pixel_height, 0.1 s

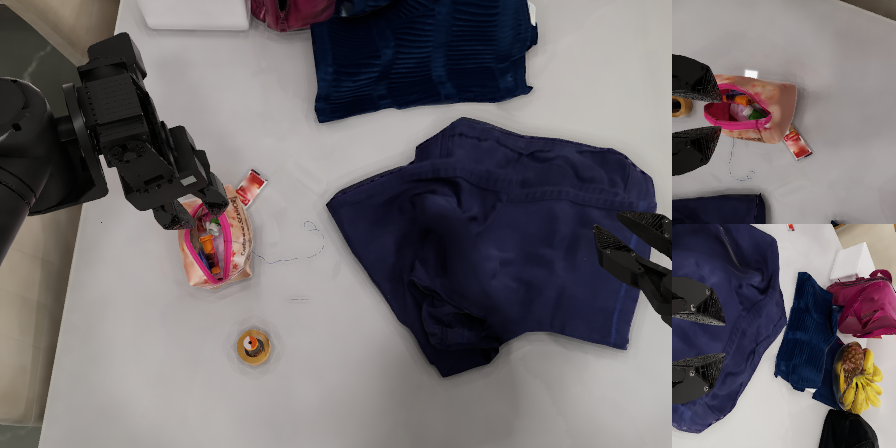R 322 789 263, -38 58 72, 89 1 46, 29. L -163 819 285, 13 99 -3, 93 -11 36, 23. Camera 958, 0 95 32, 100 0 0

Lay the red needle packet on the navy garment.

R613226169500500500501 L218194133516512505501
